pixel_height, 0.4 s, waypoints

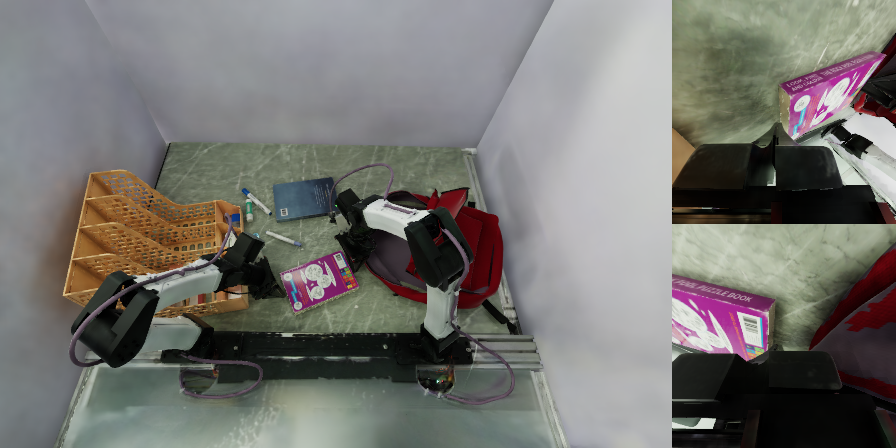R 81 941 423, -20 98 -9, 83 22 52, 0. L -129 939 339, 49 85 19, 79 -53 32, 0. Camera 960, 3 85 52, 100 -3 0

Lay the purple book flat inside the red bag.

R353266017499500500500 L282292018501500496500
